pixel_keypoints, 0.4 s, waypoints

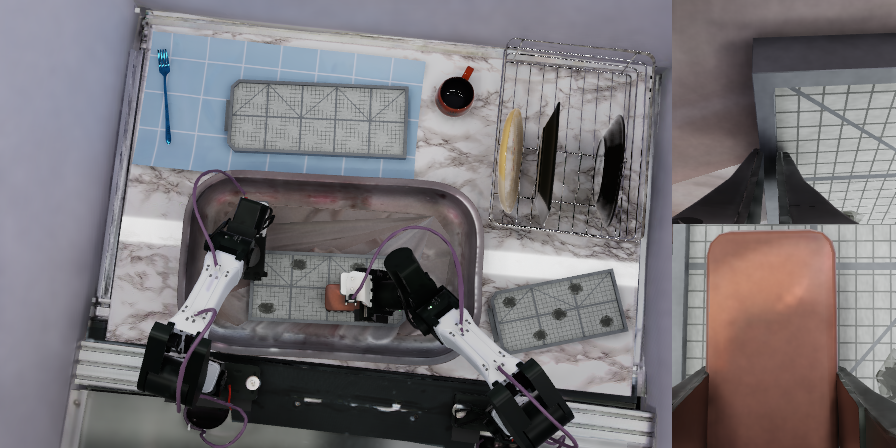R 41 151 1443, -81 8 58, 3 -98 18, 51. L -175 100 1479, 4 8 100, 100 5 -4, 7. Camera 1505, 0 -14 -99

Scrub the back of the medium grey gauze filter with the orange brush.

R565611499514623502515600497 L406570507420570507411570507
